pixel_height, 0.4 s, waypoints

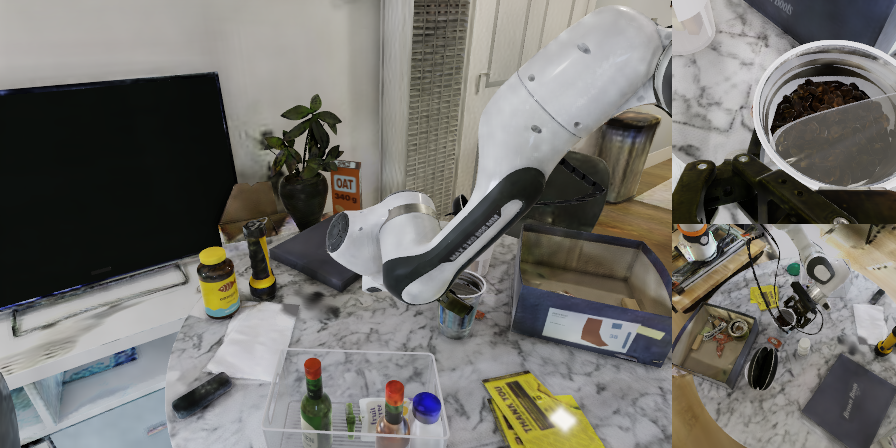R 233 521 666, 71 64 31, 40 0 -92, 88. Camera 606, -1 45 89, 100 3 0

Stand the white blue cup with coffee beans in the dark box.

R459298087499500500499
